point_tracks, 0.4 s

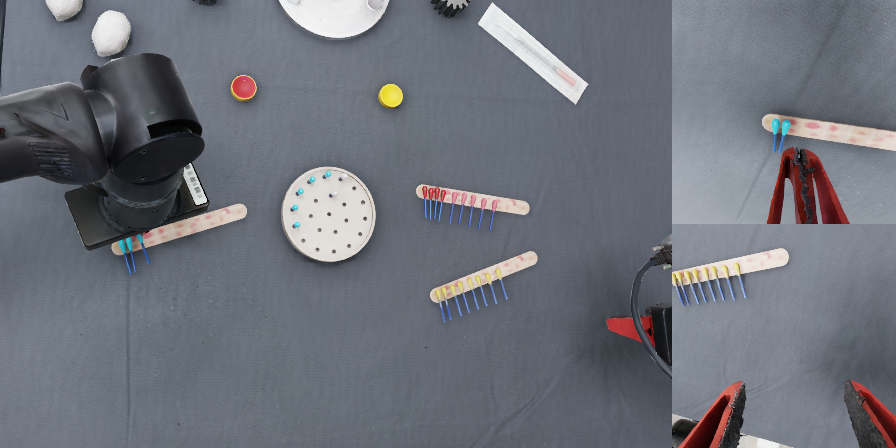R 300 98 678, -42 3 91, 90 -14 42, 49. L -188 6 649, -28 30 91, 87 -32 38, 4. Camera 719, 24 -10 -97
0: (755.5, 337.1, 0.569)
1: (612.2, 330.0, 0.664)
2: (662.0, 316.2, 0.693)
10: (141.7, 186.1, 0.540)
11: (151.1, 226.3, 0.654)
12: (126.2, 234.7, 0.645)

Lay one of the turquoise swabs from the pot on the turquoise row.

0: (755.6, 336.7, 0.569)
1: (611.9, 329.8, 0.664)
2: (662.5, 315.9, 0.693)
10: (143.0, 189.2, 0.546)
11: (149.4, 229.2, 0.659)
12: (129.0, 236.0, 0.651)
